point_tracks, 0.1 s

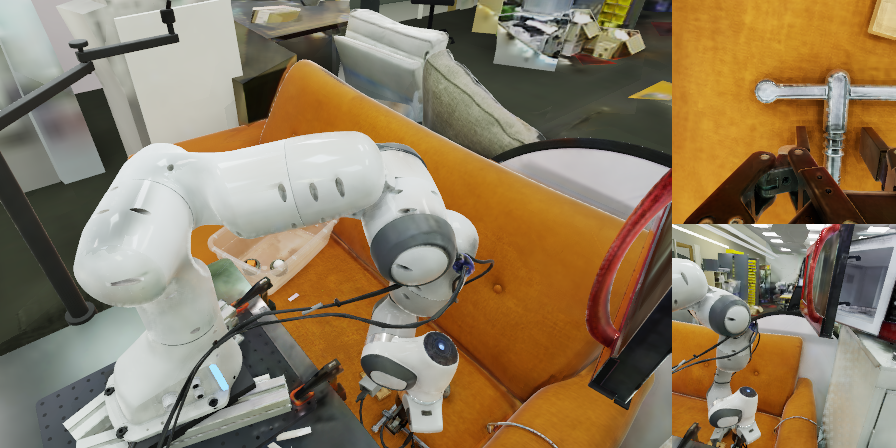R 152 480 1018, -12 73 67, 69 -43 59, 42. Camera 1030, 0 -78 -63
0: (411.7, 402.1, 0.938)
1: (391.7, 434.1, 1.000)
2: (407.3, 415.7, 1.036)

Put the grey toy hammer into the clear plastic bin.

0: (411.7, 402.1, 0.938)
1: (396.8, 428.1, 1.011)
2: (402.5, 421.4, 1.025)
